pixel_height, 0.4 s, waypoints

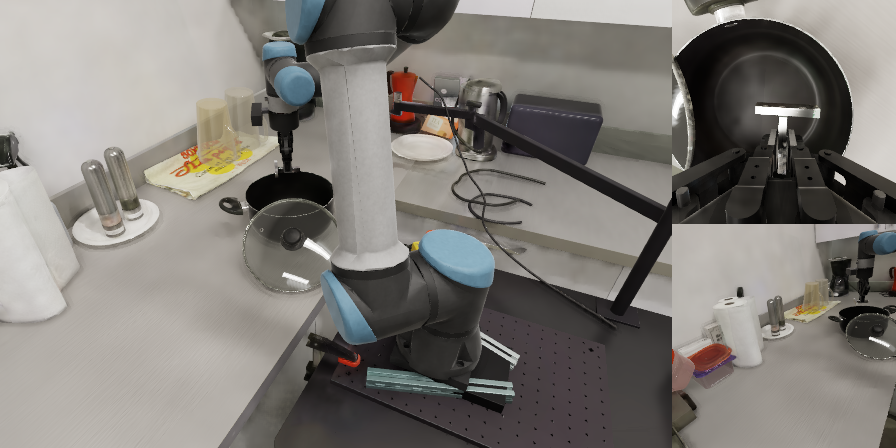R -130 503 985, 0 100 1, -14 -1 99, 8. Camera 675, 0 58 82, 100 0 0

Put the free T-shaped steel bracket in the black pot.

R291208033499500500492
